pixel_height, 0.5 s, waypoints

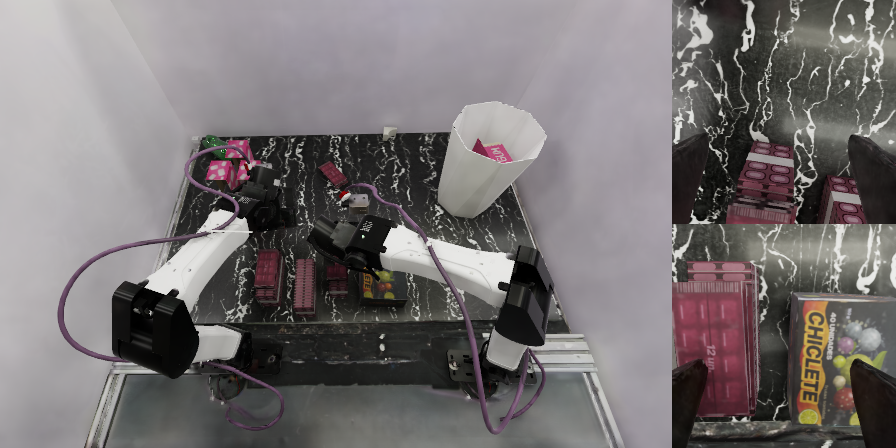R 30 696 334, 3 79 61, 100 -5 0, 92. L -191 704 430, -11 80 58, 99 3 15, 92. Camera 850, -2 86 51, 100 2 0

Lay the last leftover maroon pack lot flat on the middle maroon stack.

R381248178501499504501 L286204139520485503501
